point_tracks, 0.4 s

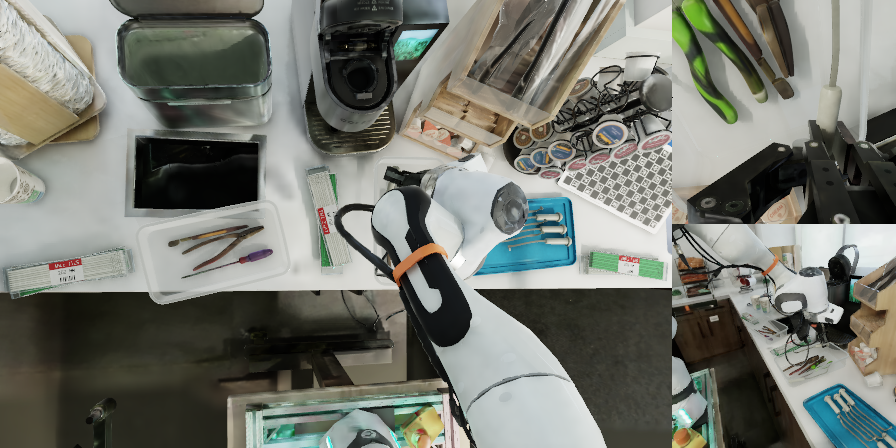R 126 -99 860, -32 -24 92, -89 -26 -38, 15. Camera 891, 16 -6 -98
0: (424.6, 186.2, 0.750)
1: (401.9, 180.1, 0.867)
2: (388.4, 175.1, 0.854)

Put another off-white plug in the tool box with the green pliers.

0: (419.0, 184.2, 0.766)
1: (394.8, 177.1, 0.879)
2: (386.8, 174.4, 0.872)
